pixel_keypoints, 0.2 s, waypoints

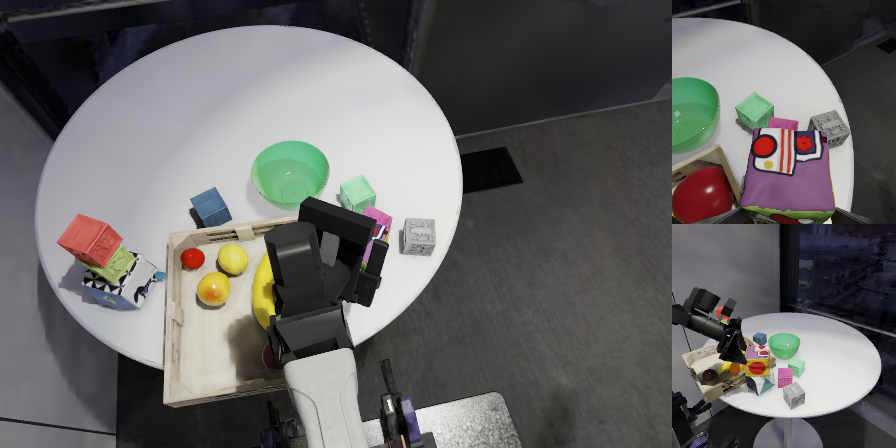R 18 62 672, 37 -40 84, 91 33 -24, 74. Camera 766, 0 -48 -88

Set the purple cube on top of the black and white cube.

R485633513482552511541579514
